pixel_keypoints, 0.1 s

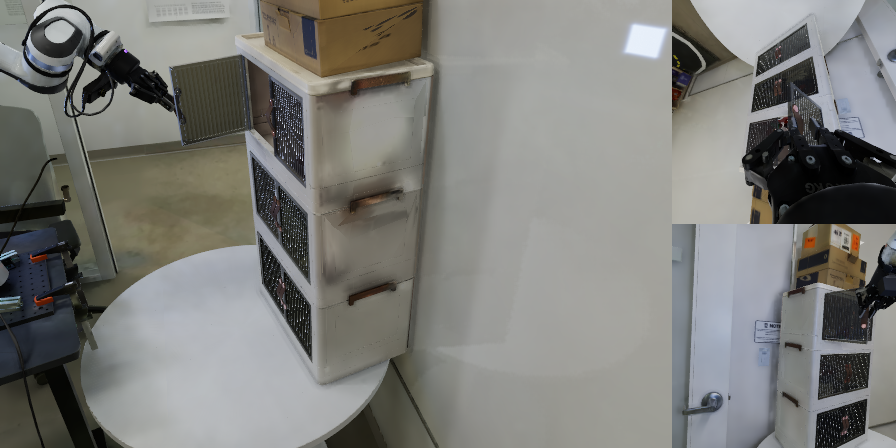R -408 -299 1324, 76 59 28, 10 -53 84, 27. Camera 1125, 0 -85 -52

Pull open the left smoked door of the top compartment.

R298271499335325496343314501
